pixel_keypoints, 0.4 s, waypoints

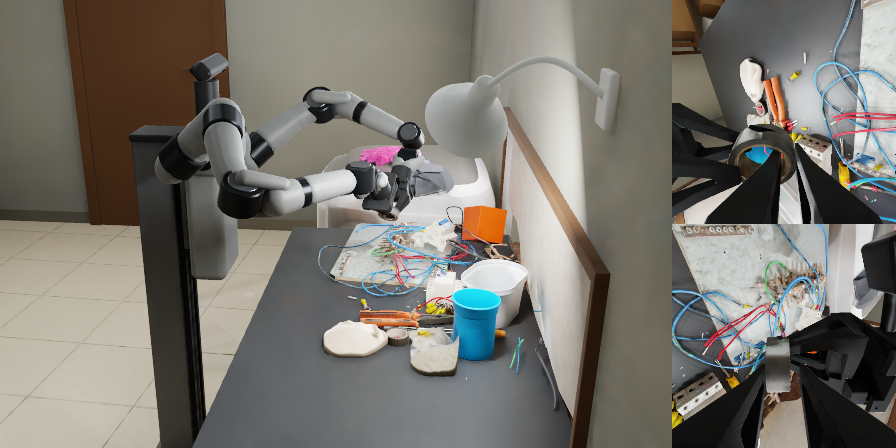R 126 -43 1842, 25 43 87, 25 -89 37, 29. L 140 -21 1879, -26 89 -37, 26 44 86, 12. Camera 803, 0 -94 -34

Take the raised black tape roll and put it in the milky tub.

R540441500549481503551470497 L565427500555490498554484503
